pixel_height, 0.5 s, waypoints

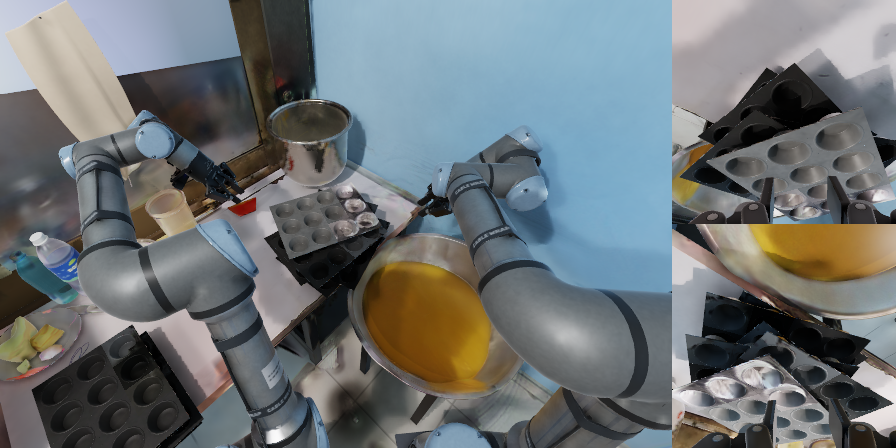R 234 648 657, -59 80 13, -14 6 -99, 40. L -318 651 728, 60 80 0, 6 -4 100, 40. Camera 952, -2 73 68, 100 3 0

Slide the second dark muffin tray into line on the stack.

R422207299497506504501 L240194296497496497501
